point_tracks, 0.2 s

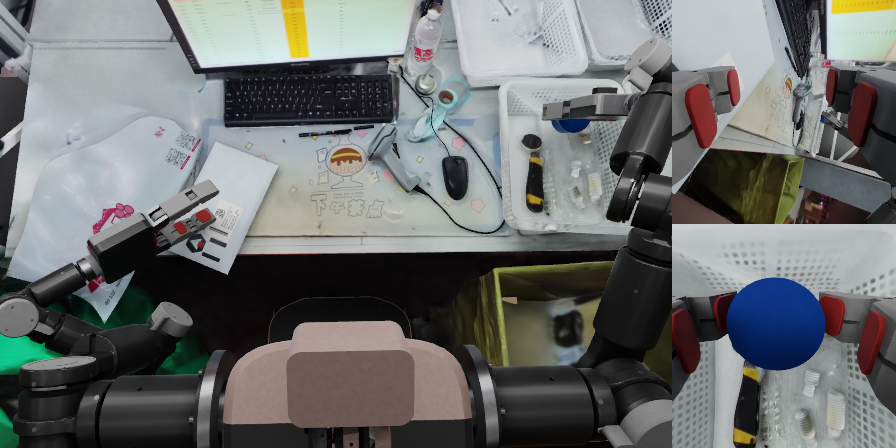R 561 -266 1120, 2 -17 98, 100 5 -1, 61. L -284 -48 1047, 70 -48 53, 29 -49 -82, 96. Camera 1121, 0 -26 -97
0: (594.7, 110.4, 1.001)
1: (551.7, 113.0, 1.120)
2: (585.3, 114.6, 1.119)
10: (162.4, 228.4, 0.983)
11: (212.0, 188.4, 0.999)
12: (208.3, 215.5, 1.094)

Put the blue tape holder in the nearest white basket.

0: (586.7, 116.5, 1.038)
1: (548.7, 118.9, 1.157)
2: (575.8, 120.1, 1.156)
10: (162.6, 228.2, 0.984)
11: (212.2, 187.7, 0.997)
12: (208.5, 215.6, 1.097)
